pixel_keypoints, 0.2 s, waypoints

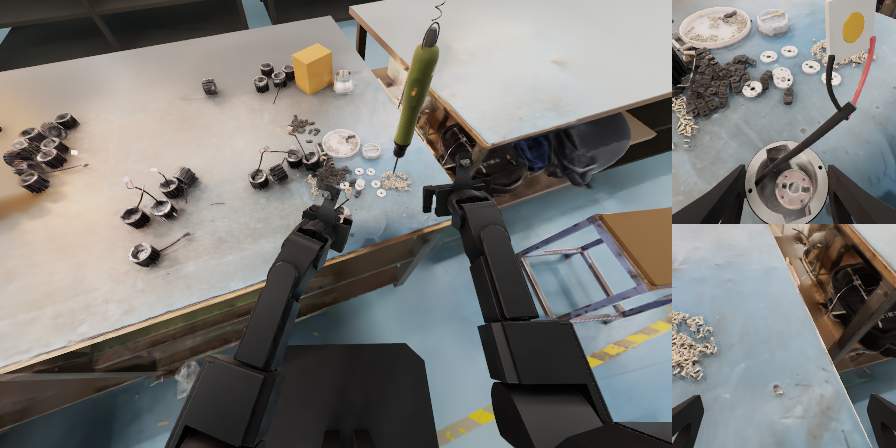R 278 -91 634, 5 -47 88, 99 -11 -11, 99. L 6 -22 593, 37 -43 82, 90 37 -22, 49. Base. Camera 572, -1 -50 -87

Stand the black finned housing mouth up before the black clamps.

L488532535520503533498490529 B500500500
